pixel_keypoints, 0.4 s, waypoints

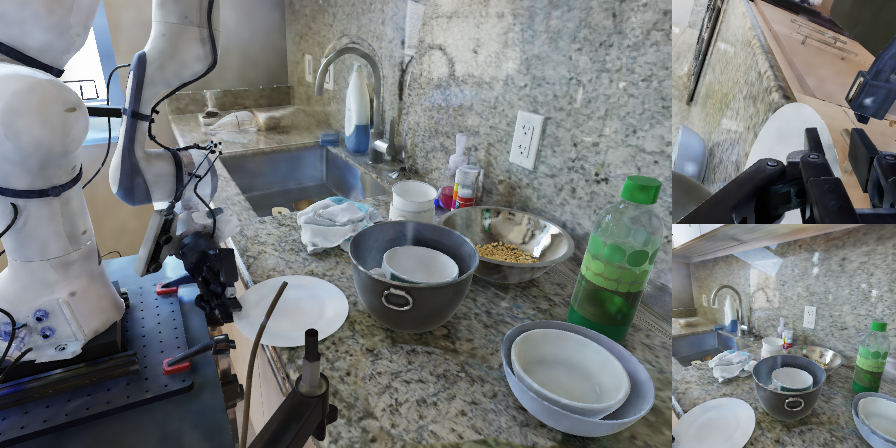R -172 142 718, 52 61 -60, -44 79 42, 22. Camera 631, 0 -89 -45

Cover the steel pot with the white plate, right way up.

R371556500400617502391641499
